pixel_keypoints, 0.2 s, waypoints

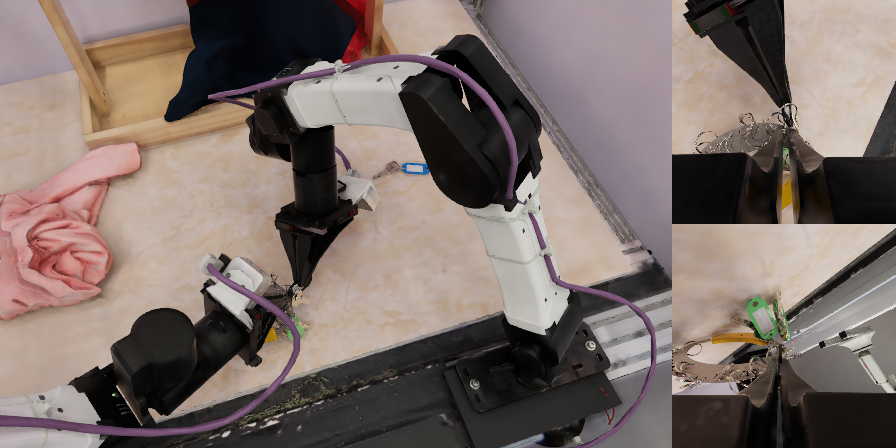R -43 69 714, 5 91 41, 80 21 -56, 2. L -76 99 680, 62 -52 59, 77 54 -33, 6. Camera 724, -1 -52 -85

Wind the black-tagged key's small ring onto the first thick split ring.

R453458465463571486473577488 L372706499447619501437606498
